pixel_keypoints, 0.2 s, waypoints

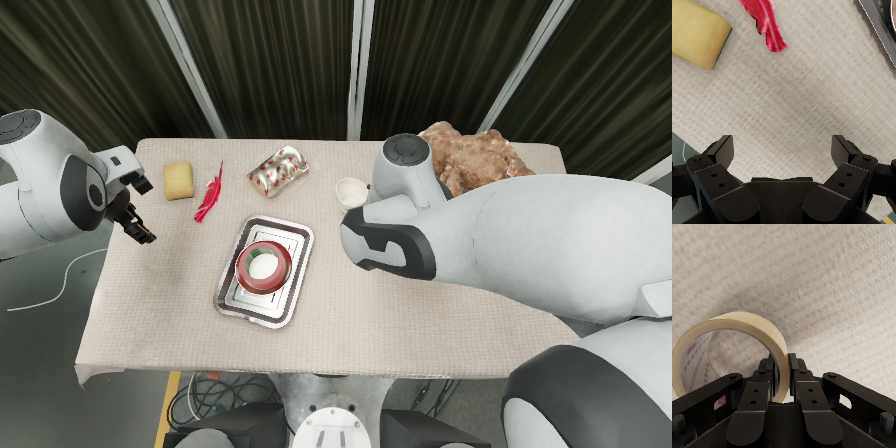R 109 18 831, 2 40 92, -51 79 -33, 10. L -422 0 769, 0 39 92, 65 70 -30, 85. Camera 837, -1 -39 -92

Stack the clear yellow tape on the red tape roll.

R547464418543496428539507431 L273462500319528498294474501
